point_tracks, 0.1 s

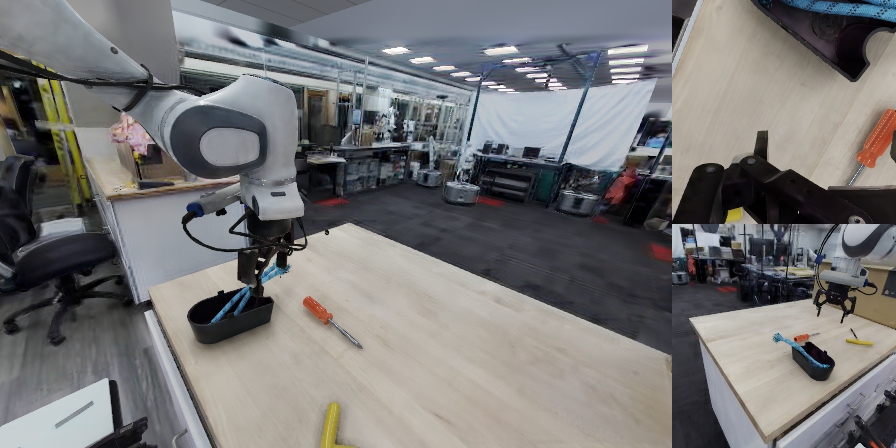R -130 111 510, -11 89 43, 33 -38 86, 88. Camera 463, 5 -93 -38
0: (269.4, 226.2, 0.458)
1: (253.1, 297.9, 0.463)
2: (283.6, 266.2, 0.557)

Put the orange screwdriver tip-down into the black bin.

0: (293.5, 225.1, 0.507)
1: (274.2, 288.5, 0.514)
2: (310.3, 266.0, 0.596)
